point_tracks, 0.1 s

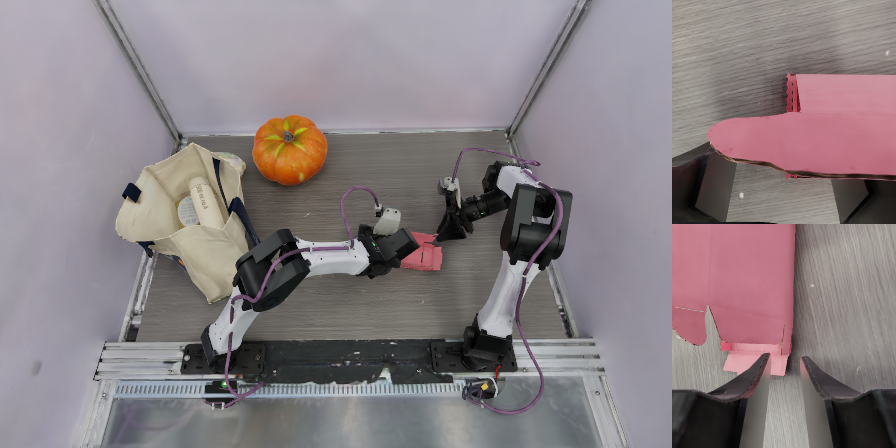R 288 25 1019, -81 35 46, 15 -64 75, 25. L 117 75 1040, 10 -26 96, 99 16 -6, 70. Camera 962, -2 -50 -87
0: (483.5, 217.4, 0.963)
1: (440.7, 238.6, 1.002)
2: (439.7, 227.7, 1.036)
10: (377.6, 266.4, 0.924)
11: (393.2, 253.2, 1.037)
12: (361.6, 248.1, 1.042)

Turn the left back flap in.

0: (487.7, 218.2, 0.949)
1: (443.9, 238.5, 0.995)
2: (443.7, 227.1, 1.028)
10: (376.7, 267.0, 0.931)
11: (391.4, 255.0, 1.045)
12: (360.0, 249.6, 1.049)
